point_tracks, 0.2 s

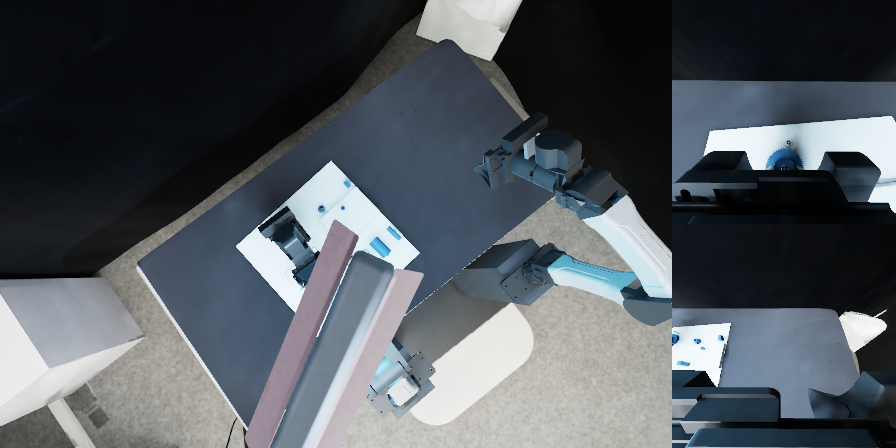R 372 -151 871, -44 -49 75, 80 -60 8, 74. L -136 27 1046, -43 -47 77, 79 -61 8, 30. Camera 1075, 0 -13 -99
0: (533.2, 181.4, 0.781)
1: (475.7, 172.5, 0.867)
2: (505.6, 149.6, 0.875)
10: (304.1, 255.9, 0.954)
11: (295.7, 228.3, 1.048)
12: (281.9, 238.8, 1.044)

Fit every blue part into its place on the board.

0: (533.2, 181.4, 0.782)
1: (475.7, 172.6, 0.868)
2: (505.6, 149.7, 0.875)
10: (304.3, 255.4, 0.956)
11: (292.0, 231.3, 1.050)
12: (286.5, 235.5, 1.048)
